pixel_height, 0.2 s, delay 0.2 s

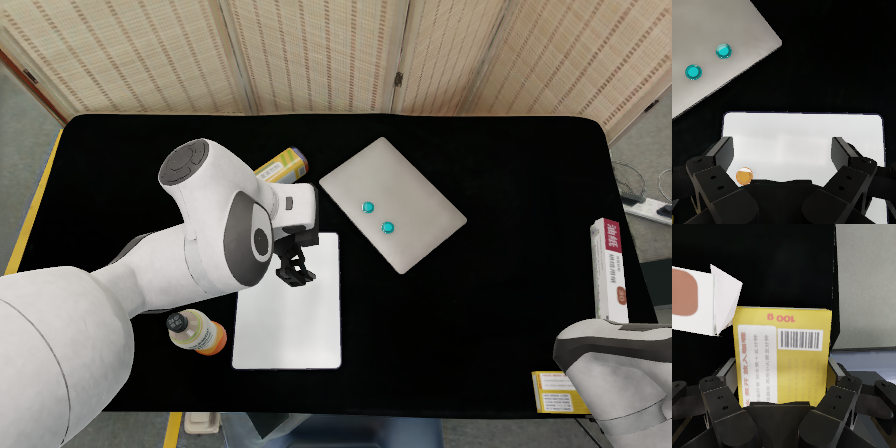R 466 839 24, 1 100 0, -1 0 -100, 72. L -61 683 254, 36 93 1, 3 0 -100, 85. Camera 852, -2 91 41, 100 2 0

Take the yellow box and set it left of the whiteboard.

R567387043500500500460 L310253170500500500499
